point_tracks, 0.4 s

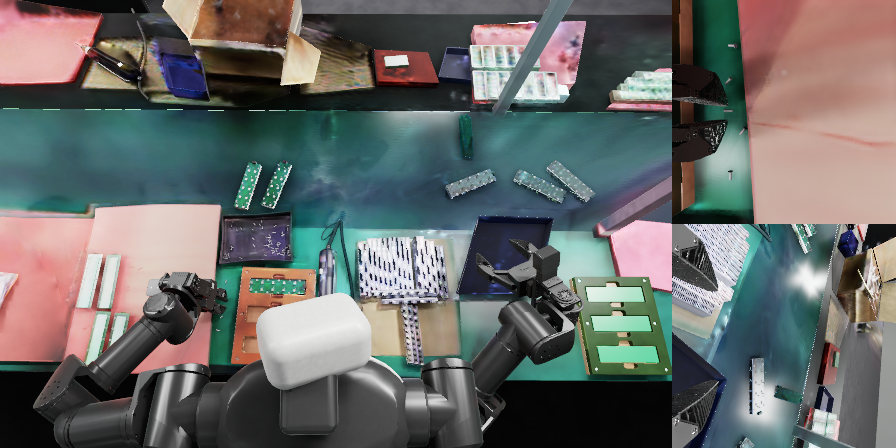R 406 57 1149, -32 -51 80, 92 -36 14, 92. L -337 241 1327, 19 36 91, 8 -93 35, 14. Camera 1337, -1 -35 -94
0: (521.7, 273.7, 1.054)
1: (472.6, 253.9, 1.141)
2: (510.3, 238.1, 1.157)
10: (205.8, 295.7, 1.217)
11: (225.0, 298.4, 1.333)
12: (223.1, 309.6, 1.321)

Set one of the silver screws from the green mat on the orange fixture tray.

10: (205.9, 296.6, 1.218)
11: (224.7, 300.8, 1.332)
12: (223.3, 308.7, 1.324)
